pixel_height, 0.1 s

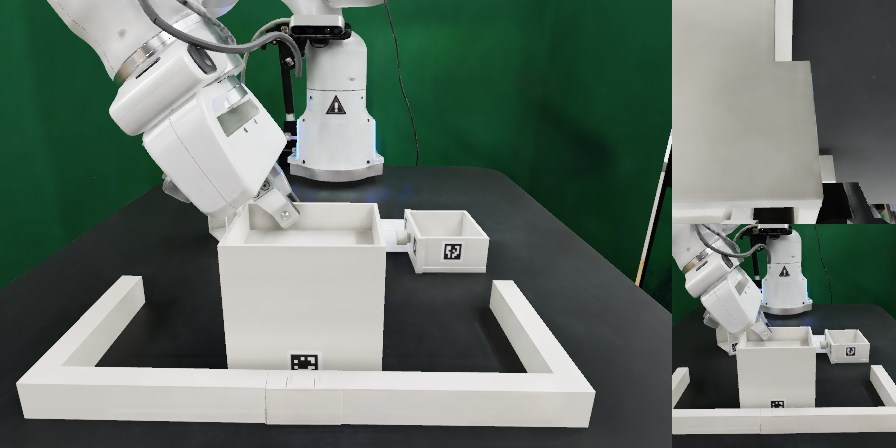R -42 125 400, 58 81 0, 1 -1 100, 3. Camera 244, 0 33 94, 100 -1 0

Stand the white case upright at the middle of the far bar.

R285211117500499500497
